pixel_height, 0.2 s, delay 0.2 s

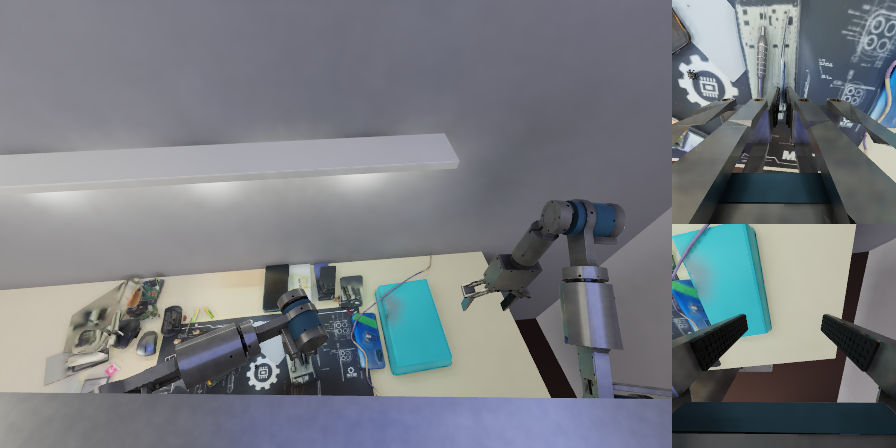R 389 766 356, 1 100 -1, 100 -1 0, 92. L -72 924 273, 0 100 -1, 97 0 25, 7. Base. Camera 958, 1 77 64, 100 -2 0

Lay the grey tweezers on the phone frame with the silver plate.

R482308191500500500500 L304360026500500501496 B500500500
